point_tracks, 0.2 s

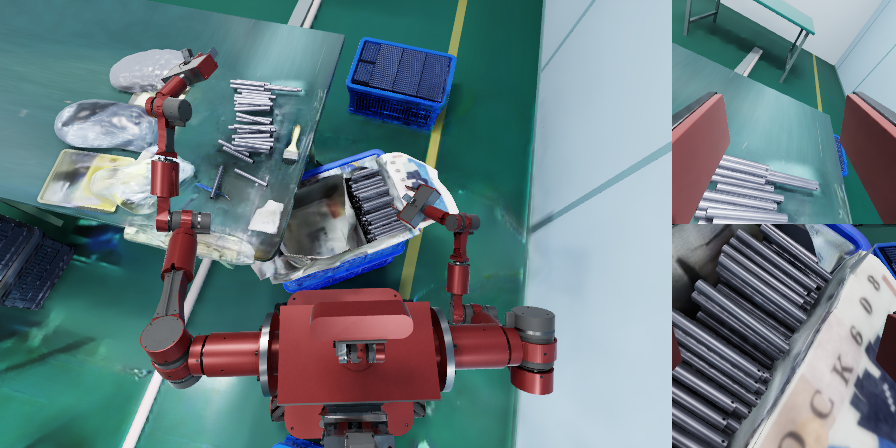R 259 -103 1338, -44 -35 83, 60 -80 -2, 92. L -411 -539 1075, 27 -78 56, 88 -3 -47, 50. Camera 1124, -1 -35 -94
0: (420.6, 207.2, 1.238)
1: (392.7, 209.3, 1.339)
2: (409.6, 186.7, 1.337)
10: (187.7, 74.9, 1.007)
11: (215.1, 51.9, 1.058)
12: (199.6, 57.8, 1.091)

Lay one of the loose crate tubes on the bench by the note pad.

0: (416.1, 203.2, 1.233)
1: (387.9, 207.2, 1.332)
2: (403.1, 183.4, 1.332)
